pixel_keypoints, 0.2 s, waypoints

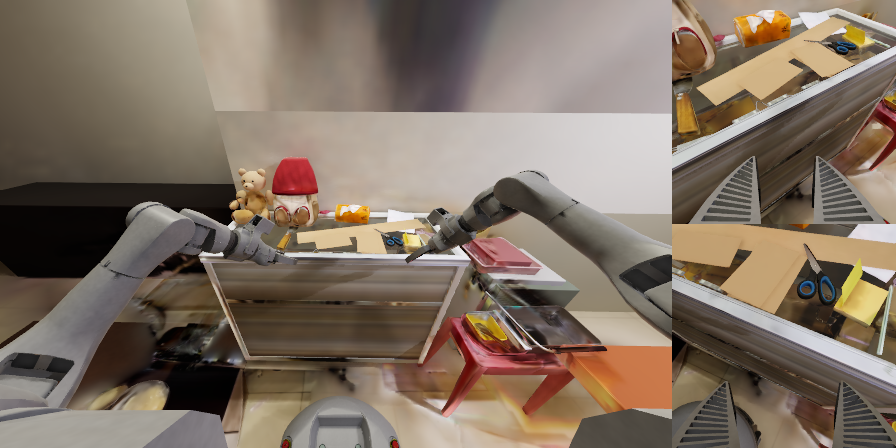R 331 126 763, -21 53 82, 91 -20 36, 113. L -176 124 703, 40 33 85, 82 29 -50, 60. Base. Camera 596, 1 -87 -50

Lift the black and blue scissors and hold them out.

R603527500571553503595542497 L428540500459556504446546496 B510501500
